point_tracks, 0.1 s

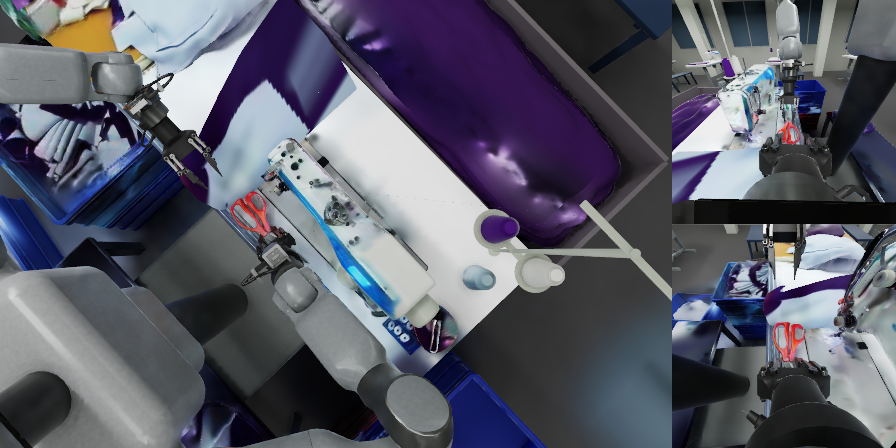R -171 21 1249, -34 -36 87, 76 -65 3, 32. L -285 -102 1149, 56 68 48, -76 65 -3, 45. Camera 1280, 0 -5 -100
0: (278.6, 252.4, 1.145)
1: (259.0, 239.1, 1.248)
2: (274.9, 225.7, 1.249)
10: (173.9, 139.6, 1.092)
11: (200.7, 188.4, 1.148)
12: (222.3, 170.1, 1.150)

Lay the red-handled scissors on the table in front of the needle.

0: (279.6, 253.9, 1.154)
1: (264.8, 236.7, 1.257)
2: (270.9, 231.6, 1.258)
10: (170.2, 136.5, 1.084)
11: (197.3, 186.0, 1.140)
12: (219.3, 167.2, 1.142)
